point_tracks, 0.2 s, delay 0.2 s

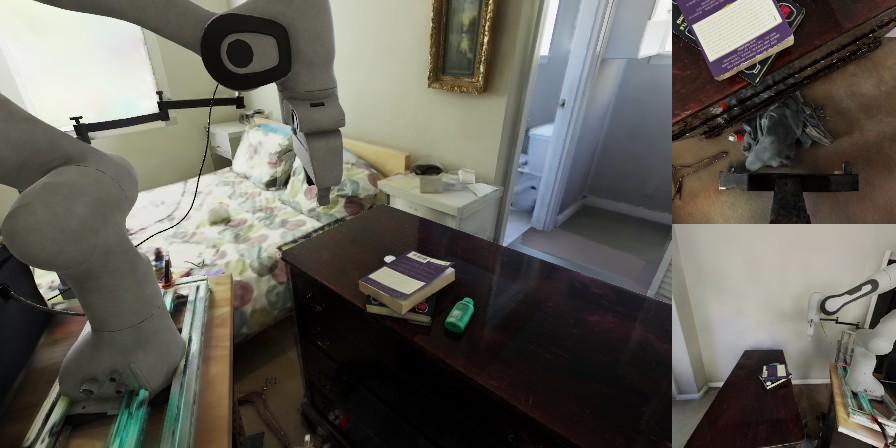R -32 -61 590, 6 88 47, 27 44 -86, 77. Camera 557, -5 -89 -46
0: (309.9, 113.5, 0.534)
1: (310.6, 178.0, 0.632)
2: (323.5, 198.7, 0.548)

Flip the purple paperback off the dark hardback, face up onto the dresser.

0: (327.9, 125.8, 0.552)
1: (320.5, 187.7, 0.647)
2: (346.3, 206.7, 0.569)
